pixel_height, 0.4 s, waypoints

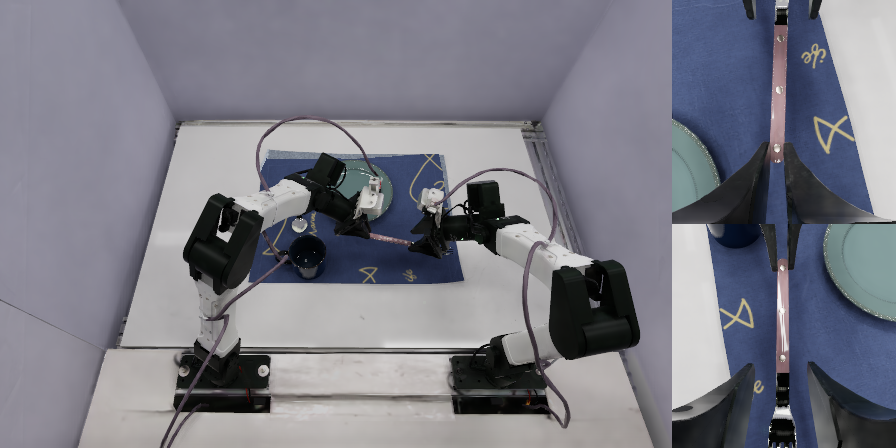R 183 842 462, -87 45 20, 22 0 97, 44. L 75 859 490, 84 52 -18, -20 0 -98, 12. Camera 960, 0 86 51, 100 0 0

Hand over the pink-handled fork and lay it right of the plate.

R407241098499502498499 L367232101500500500488
